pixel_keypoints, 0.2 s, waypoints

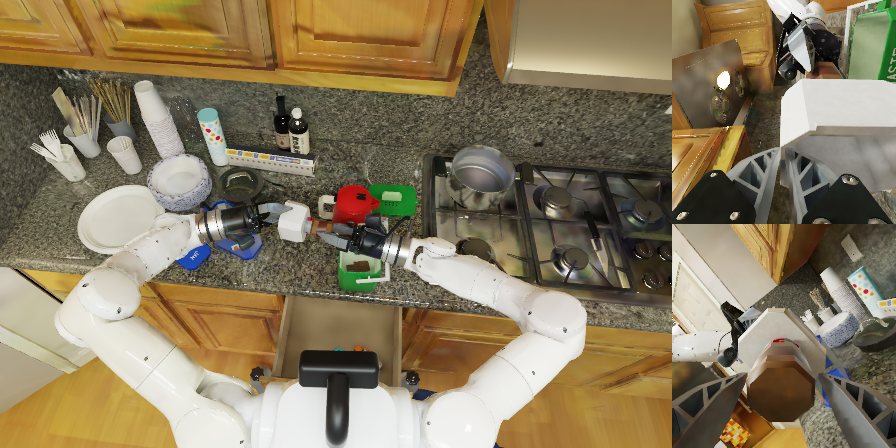R -31 16 1064, -96 -26 11, 18 -29 94, 59. L -121 -35 1034, 97 -22 10, 1 46 89, 3. Camera 1113, 1 -55 -83

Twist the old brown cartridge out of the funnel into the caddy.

R532527500484517497491501504 L406495500453481497452477503
